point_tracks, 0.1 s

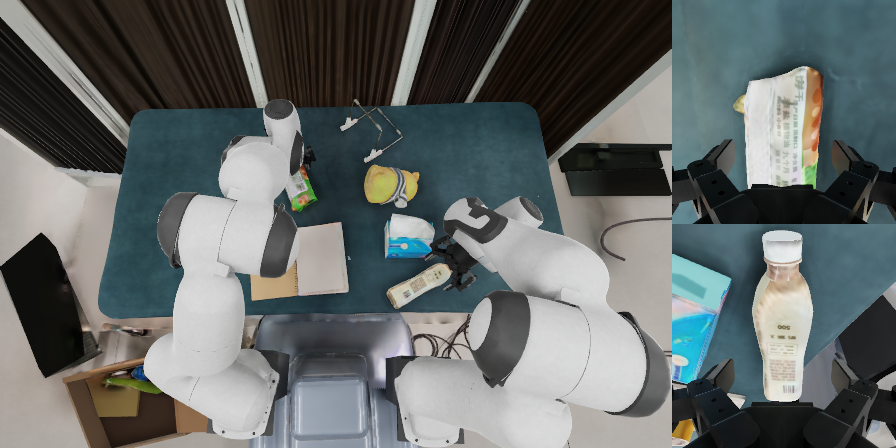R 281 136 1095, -44 52 73, 47 83 -31, 85. L -133 -167 1242, 1 32 95, 93 -34 11, 85. Camera 1169, 0 -34 -94
0: (466.5, 253.0, 1.006)
1: (427.0, 256.9, 1.111)
2: (447.7, 289.6, 1.079)
10: (289.2, 152.3, 1.128)
11: (309.4, 165.7, 1.247)
12: (278.0, 176.7, 1.236)

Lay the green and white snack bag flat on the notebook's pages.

0: (466.5, 253.0, 1.006)
1: (427.0, 257.0, 1.111)
2: (447.6, 289.6, 1.078)
10: (289.1, 149.2, 1.127)
11: (309.3, 163.5, 1.246)
12: (277.9, 174.5, 1.234)
